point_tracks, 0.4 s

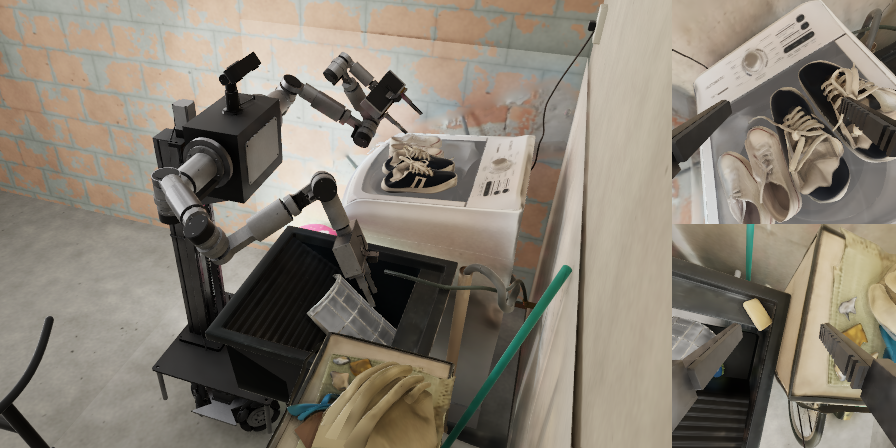R 89 173 1442, 39 88 28, -13 35 -93, 64. L 260 -353 2032, 74 66 14, -57 72 -39, 92. Camera 1223, 0 -83 -56
0: (353.5, 252.5, 1.408)
1: (373.7, 287.2, 1.481)
2: (371.0, 303.1, 1.403)
10: (386.1, 97.3, 2.015)
11: (403.1, 132.0, 2.010)
12: (419.9, 110.7, 2.054)

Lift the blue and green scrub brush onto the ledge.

0: (358.8, 265.3, 1.443)
1: (375.2, 297.2, 1.523)
2: (374.1, 314.9, 1.446)
10: (386.0, 97.4, 2.016)
11: (403.1, 132.1, 2.010)
12: (419.9, 110.7, 2.054)
